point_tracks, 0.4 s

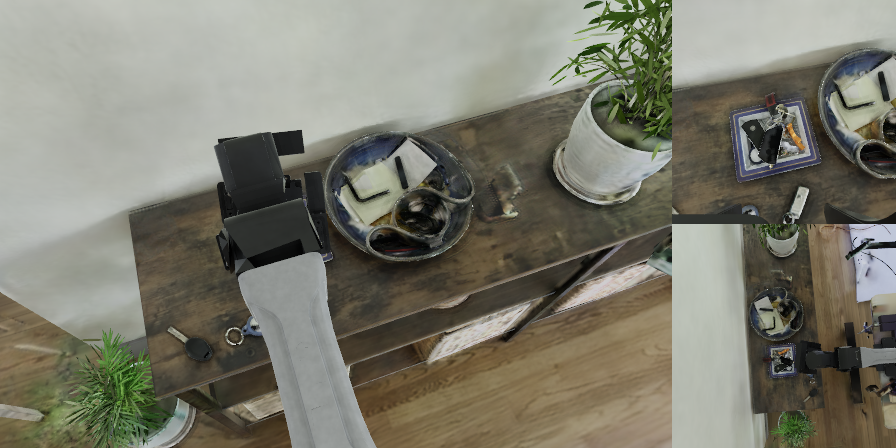R -74 27 638, -7 -14 99, 99 -12 5, 74. Camera 757, 0 -50 -87
0: (277.2, 262.6, 0.520)
1: (248.0, 247.6, 0.636)
2: (316.4, 239.2, 0.640)

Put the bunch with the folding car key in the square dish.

0: (284.7, 277.8, 0.497)
1: (248.8, 271.3, 0.611)
2: (318.9, 256.4, 0.621)
